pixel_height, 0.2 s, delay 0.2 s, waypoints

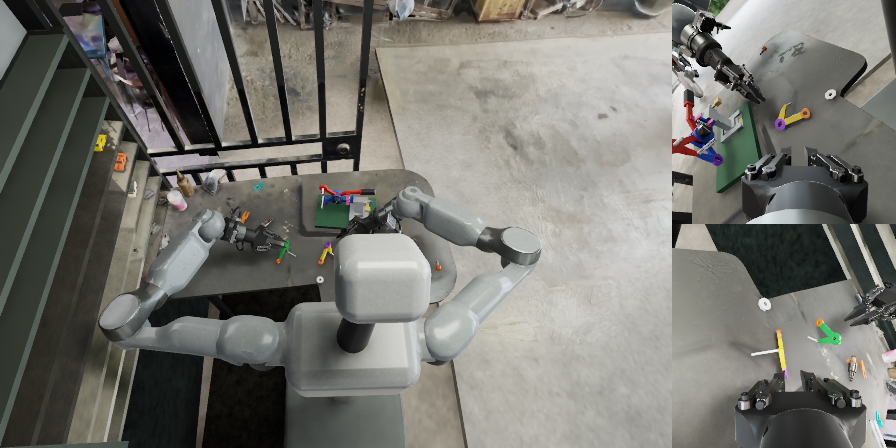R 14 1206 615, -75 65 -12, -65 -67 36, 23. L -187 1181 581, 76 64 9, -38 54 -75, 20. Camera 1283, 0 87 49, 100 0 0

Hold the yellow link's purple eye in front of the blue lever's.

R339241067504496500499 L284244103500500498499
